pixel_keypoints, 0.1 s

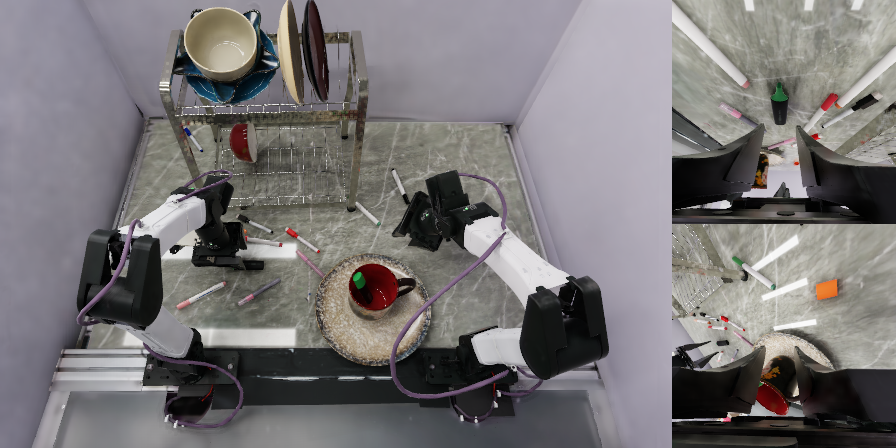R 165 25 963, -26 0 96, 86 46 23, 47. L -236 80 995, -2 51 86, -2 -86 51, 51. Camera 956, 2 -51 -86

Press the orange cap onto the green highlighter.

R598494520570491529590525509 L393513500405528502402571498
